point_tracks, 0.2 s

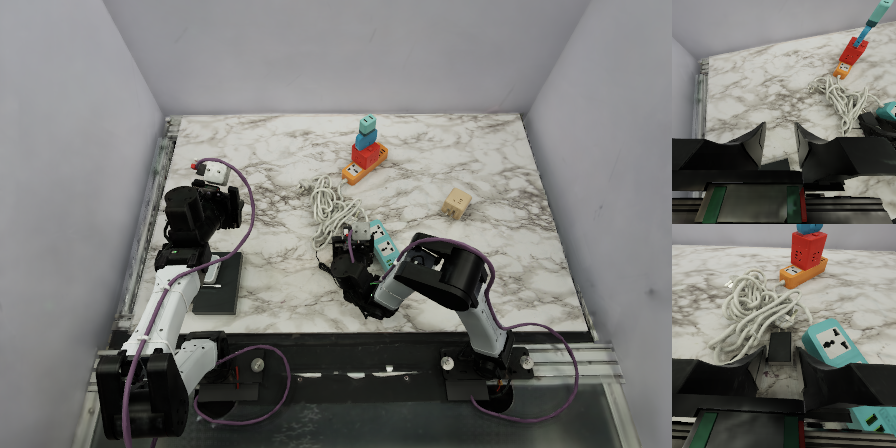R 40 39 1048, -3 -76 65, 100 -3 1, 48. L -242 -56 924, 21 -63 75, 97 20 -11, 45. Camera 960, 0 -49 -87
0: (353.9, 277.8, 0.970)
1: (338.3, 239.3, 1.047)
2: (364.4, 238.5, 1.048)
10: (207.7, 233.2, 0.834)
11: (244.4, 202.4, 0.921)
12: (217.9, 197.1, 0.928)

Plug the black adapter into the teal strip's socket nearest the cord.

0: (351.7, 275.1, 0.984)
1: (337.0, 236.8, 1.060)
2: (362.3, 236.4, 1.061)
10: (207.6, 233.1, 0.834)
11: (244.4, 202.4, 0.921)
12: (217.9, 197.0, 0.928)
